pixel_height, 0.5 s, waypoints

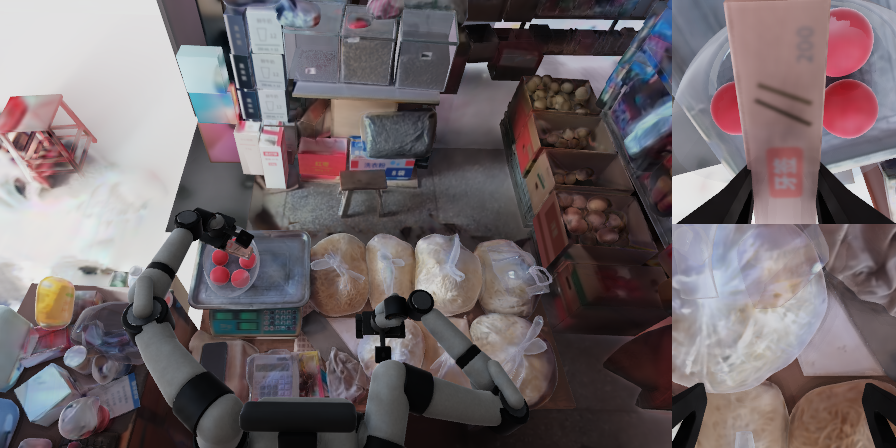R 144 1170 428, 2 100 2, -100 2 0, 89. L -323 1086 679, 2 100 9, -38 9 -92, 33. Camera 1345, 1 82 57, 100 -2 0

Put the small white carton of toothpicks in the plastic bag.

L227241207501506500496
